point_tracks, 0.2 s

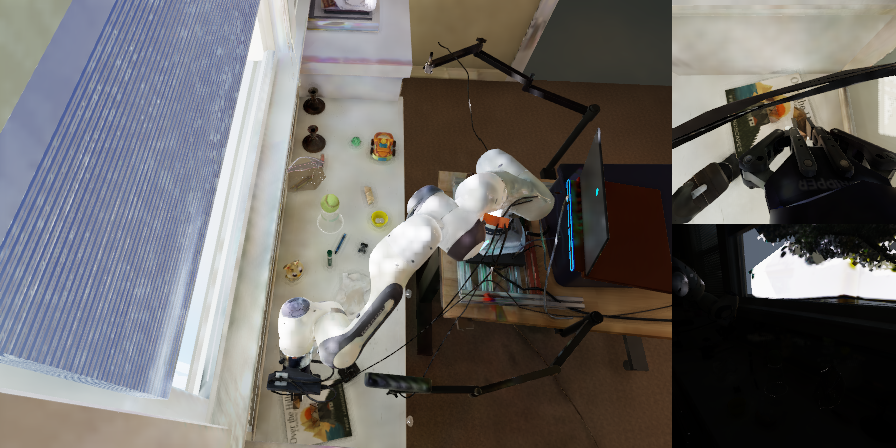R -112 491 1230, -4 84 54, -100 -7 3, 20. Camera 1394, 0 -46 -89
0: (296.5, 368.0, 1.166)
1: (303.9, 396.4, 1.230)
2: (290.0, 395.2, 1.231)

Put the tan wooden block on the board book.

0: (296.3, 369.0, 1.170)
1: (300.2, 396.8, 1.235)
2: (293.2, 396.2, 1.235)
